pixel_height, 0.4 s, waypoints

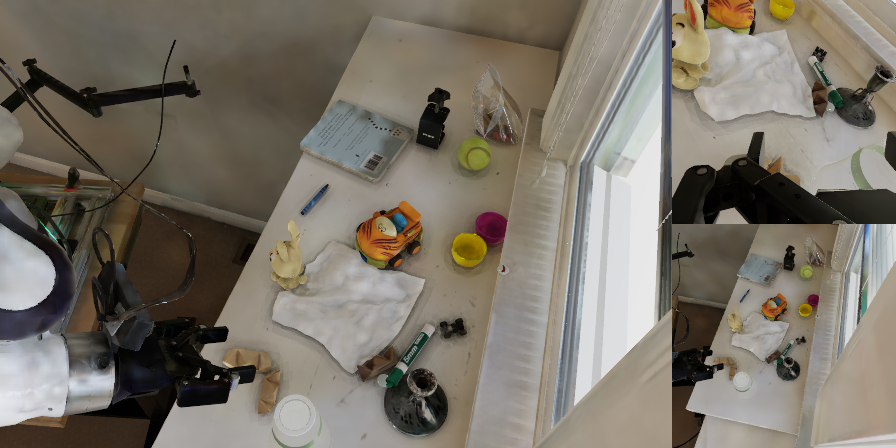R -126 691 304, 81 48 33, 53 -36 -77, 87. Camera 822, 0 80 60, 100 0 0

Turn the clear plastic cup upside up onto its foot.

R253404119546554483500
